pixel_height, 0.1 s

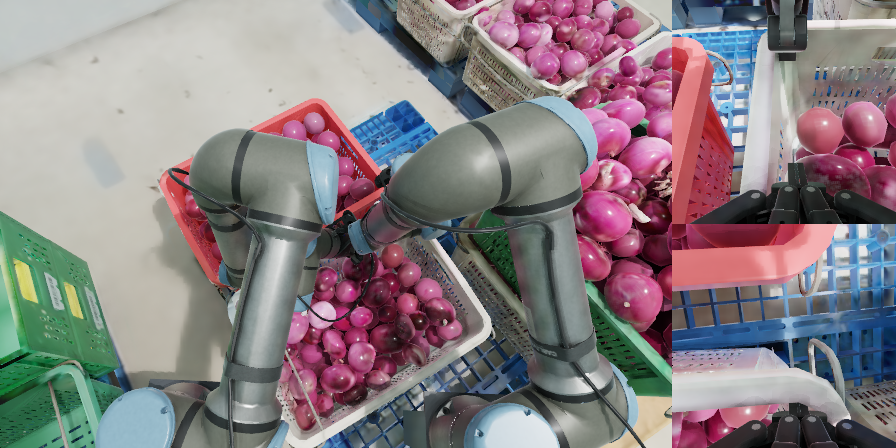R 207 1115 504, 13 99 6, 87 -14 48, 1. L 80 1113 426, 53 79 30, 49 0 -87, 0. Camera 1396, 1 92 40, 100 -1 0

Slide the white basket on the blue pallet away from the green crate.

R405217283500500500499 L360242284500500500499
